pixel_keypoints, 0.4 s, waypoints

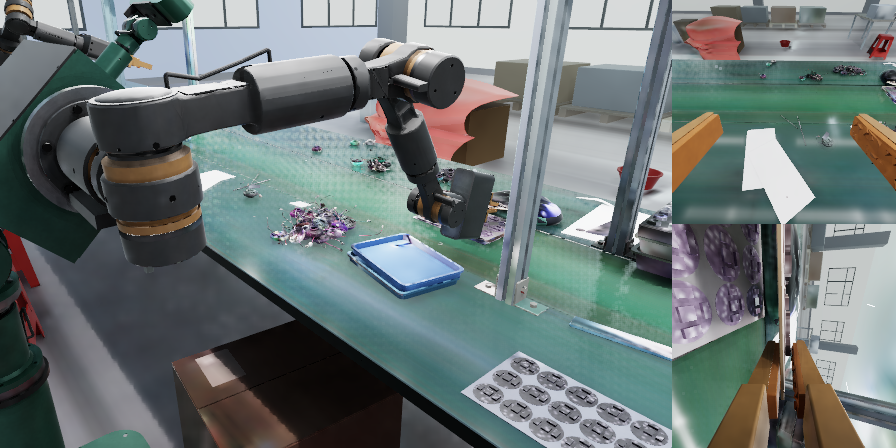R 351 -39 1136, 71 2 71, 20 -96 -18, 6. L -508 -415 1322, 72 11 69, 64 28 -72, 72. Camera 479, 0 -93 -38

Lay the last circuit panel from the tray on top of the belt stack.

R626486508654494506656482507 L259239500313265500300262500
